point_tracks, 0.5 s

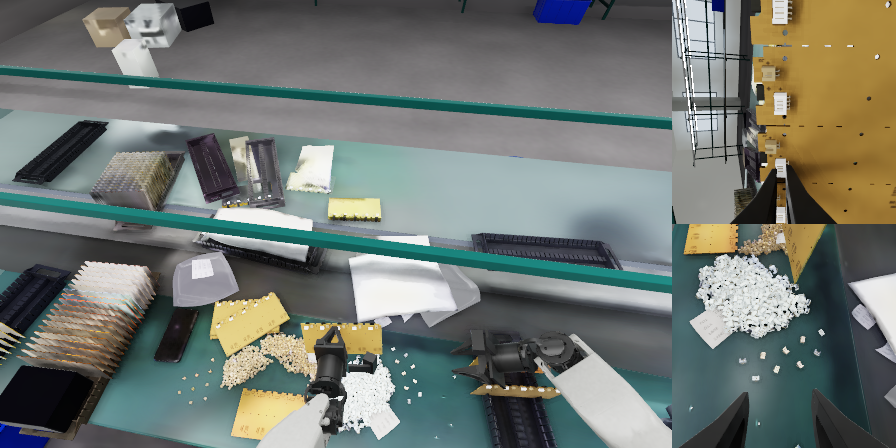R 281 320 770, -74 32 58, 18 -74 64, 39. L -3 267 826, 11 -51 85, 9 86 50, 6. Base. Camera 965, 0 -66 -76
0: (511.5, 357.4, 0.700)
1: (457.8, 375.3, 0.751)
2: (456.4, 349.4, 0.789)
10: (328.9, 374.7, 0.724)
11: (335.5, 335.0, 0.833)
12: (334.5, 327.8, 0.820)
base: (0.000, 0.000, 0.000)

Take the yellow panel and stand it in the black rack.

0: (477.8, 354.5, 0.716)
1: (426.5, 371.1, 0.767)
2: (427.1, 345.6, 0.805)
10: (355.4, 394.7, 0.707)
11: (364.2, 344.1, 0.798)
12: (364.6, 340.2, 0.784)
